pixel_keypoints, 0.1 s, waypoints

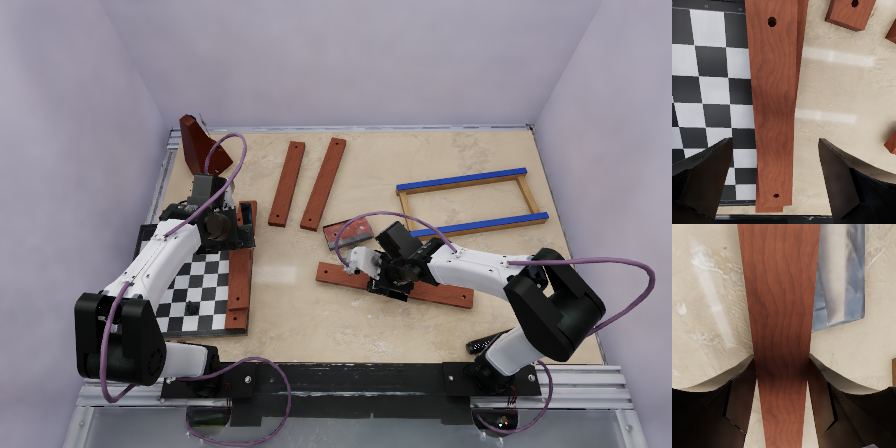R 137 146 994, -32 30 90, 19 -91 37, 46. L -244 50 965, 2 9 100, 99 -13 -1, 80. Camera 963, -3 -51 -86

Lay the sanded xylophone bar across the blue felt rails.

R585563464562597468563585455 L381530500417527500378536500
